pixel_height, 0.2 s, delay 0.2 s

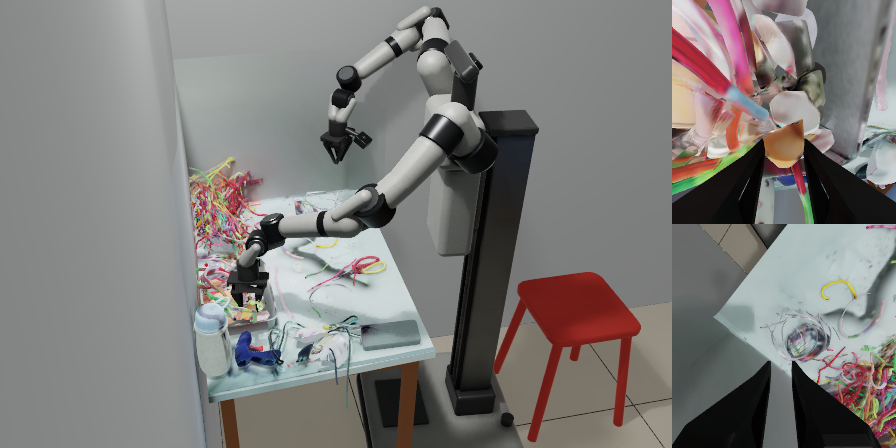R 6 1065 1908, 0 100 0, -53 0 -85, 20. L -227 1232 1410, -1 98 -21, 100 0 -5, 38. Camera 1280, 0 56 83, 100 0 0

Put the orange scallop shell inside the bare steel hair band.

R338159215500500500501 L249311040500500500511
